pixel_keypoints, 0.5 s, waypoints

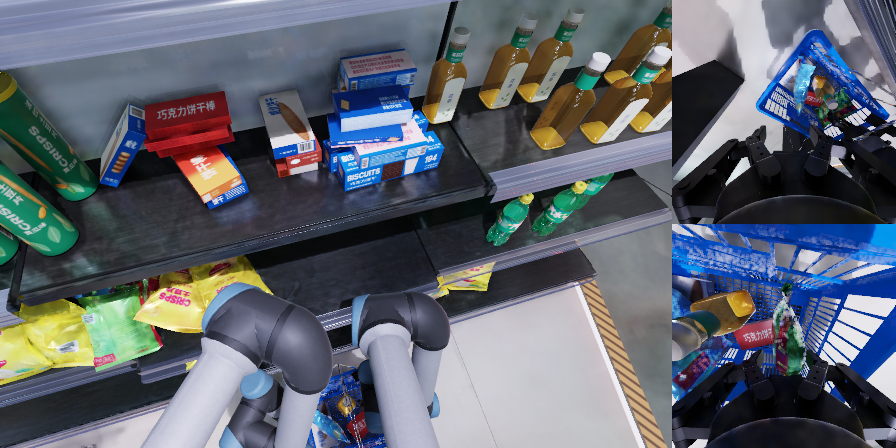R 153 652 1330, 17 68 71, 88 -43 21, 68. L -102 612 1109, 37 70 60, 55 -69 47, 68. Camera 1631, 0 -53 -85

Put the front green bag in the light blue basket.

R547739379536771385562747389 L449775500476776502457821498
